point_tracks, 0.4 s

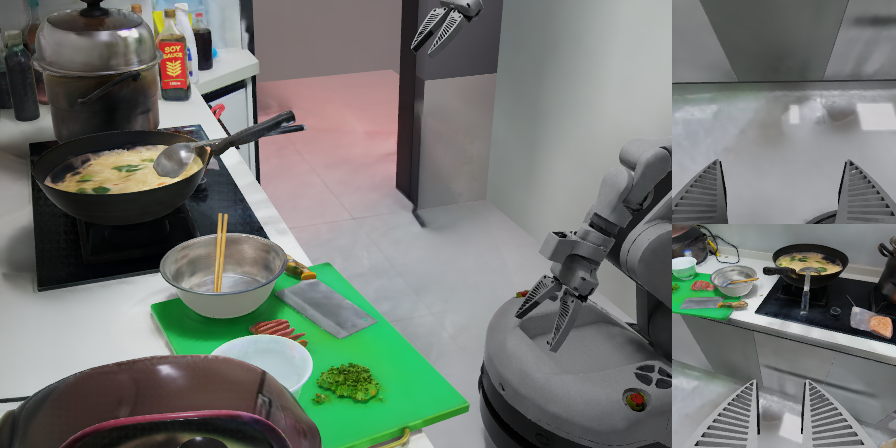R 200 -392 1867, -59 80 -11, -61 -35 71, 45. L 410 217 1707, -46 85 23, -32 -41 86, 119. Base. Camera 785, 0 -90 -44
0: (456.1, 6.9, 1.880)
1: (435.6, 51.5, 1.844)
2: (415.5, 45.5, 1.890)
10: (567.8, 281.0, 1.679)
11: (519.5, 313.4, 1.766)
12: (555.2, 348.4, 1.648)
base: (0.000, 0.000, 0.000)

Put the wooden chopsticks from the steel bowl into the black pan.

0: (455.9, 6.7, 1.880)
1: (435.3, 51.3, 1.844)
2: (415.3, 45.4, 1.890)
base: (0.007, 0.000, 0.004)
